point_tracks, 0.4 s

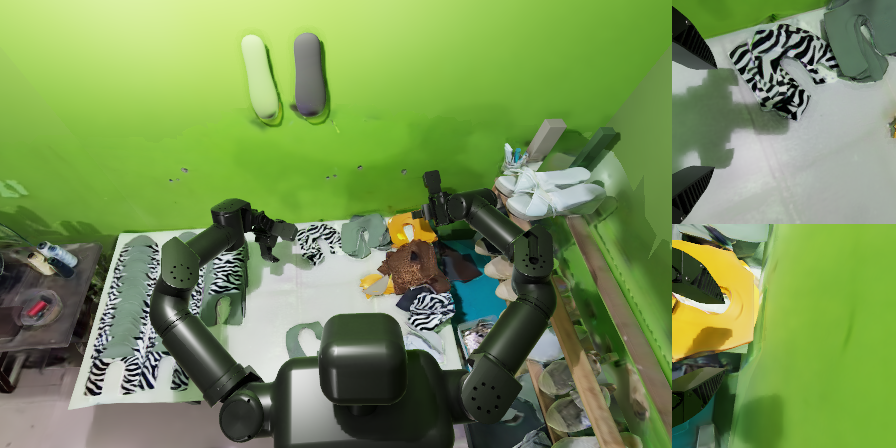R 324 -39 1327, -1 4 100, 98 -21 2, 68. L -186 85 1295, 29 45 84, -31 88 -36, 94. Camera 1233, -1 -54 -84
0: (435.1, 210.6, 1.207)
1: (413.8, 215.6, 1.326)
2: (437.5, 210.6, 1.328)
10: (268.1, 233.7, 1.193)
11: (277.5, 263.0, 1.274)
12: (289.1, 233.7, 1.315)

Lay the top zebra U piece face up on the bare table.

0: (435.1, 210.6, 1.207)
1: (413.6, 215.6, 1.326)
2: (437.7, 210.5, 1.328)
10: (293.3, 234.0, 1.229)
11: (291.2, 262.6, 1.310)
12: (310.9, 238.9, 1.350)
